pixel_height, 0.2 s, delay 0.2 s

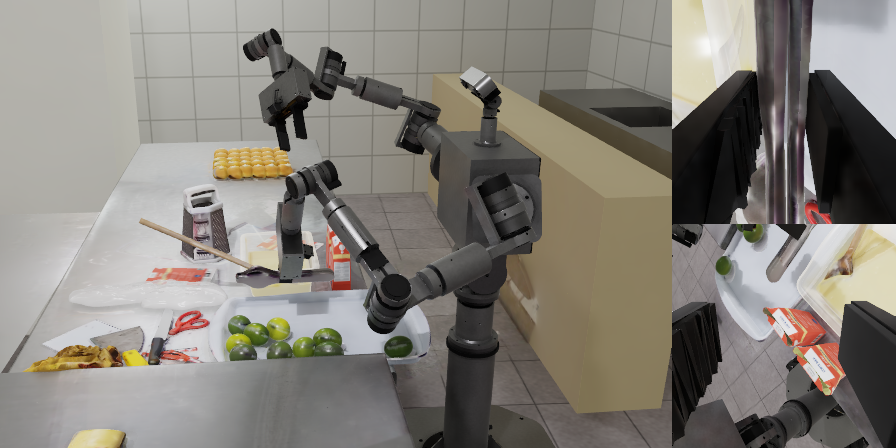R -106 428 1771, 19 75 -64, -66 58 48, 54. L -113 671 1520, -12 84 52, 12 53 -84, 20. Camera 774, 0 34 94, 100 0 0

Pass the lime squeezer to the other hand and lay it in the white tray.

R293142341501500500500 L288280094502502496480
